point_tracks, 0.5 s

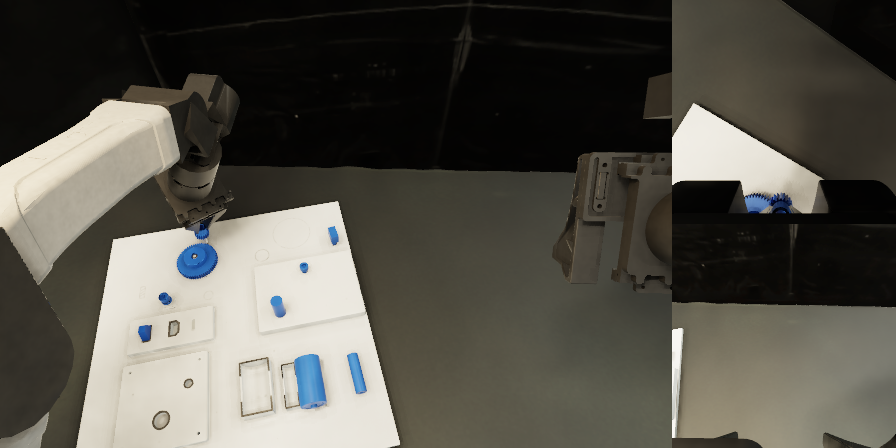R 249 29 369, 6 -18 98, 100 1 -6, 73. L -210 4 612, -39 26 88, 77 -44 47, 13. Camera 539, -3 -60 -80
0: (716.3, 304.4, 0.251)
1: (551.0, 254.2, 0.371)
2: (654.2, 256.0, 0.366)
10: (208.9, 202.7, 0.506)
11: (210.5, 222.2, 0.620)
12: (191.0, 231.5, 0.604)

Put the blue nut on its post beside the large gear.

0: (716.2, 304.3, 0.251)
1: (550.8, 254.4, 0.371)
2: (653.9, 256.2, 0.366)
10: (204.9, 203.3, 0.510)
11: (207.3, 226.3, 0.622)
12: (195.5, 232.1, 0.613)
